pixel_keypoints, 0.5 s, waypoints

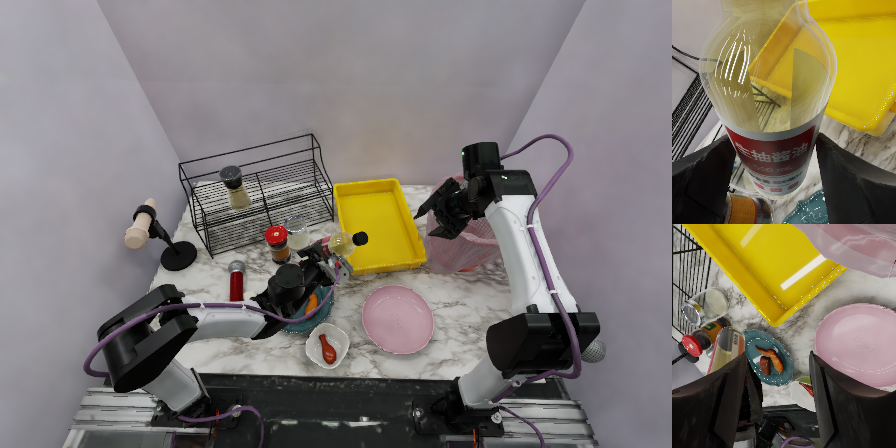R 222 -4 741, -18 14 97, 68 74 2, 52. L -21 73 808, 56 -61 56, 63 75 18, 64. Camera 846, 0 -63 -78

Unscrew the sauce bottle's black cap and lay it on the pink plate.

R595496442552489439566536436 L464589500497550496487531505
